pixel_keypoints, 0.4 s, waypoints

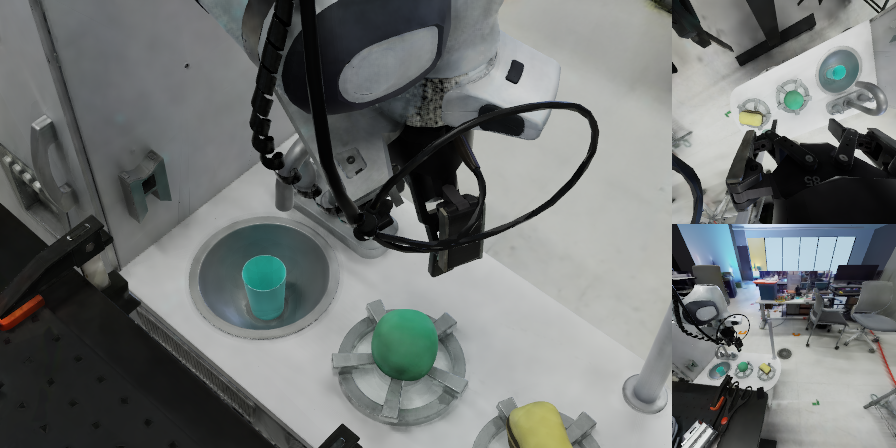R 68 7 830, 0 62 79, -41 -71 56, 87. Camera 885, 0 -62 -79

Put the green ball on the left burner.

done
